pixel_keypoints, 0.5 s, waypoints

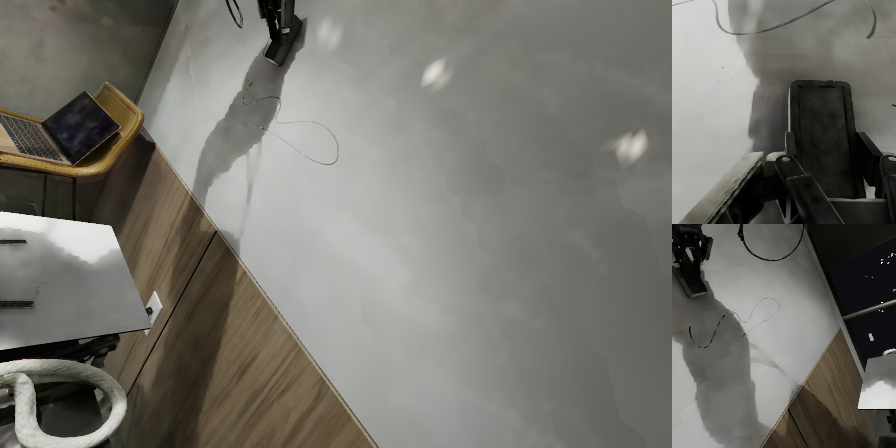R -155 -505 730, -1 64 76, -67 -57 47, 47. Camera 464, 54 -81 -22

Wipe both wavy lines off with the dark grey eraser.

R422135562433213568429211541
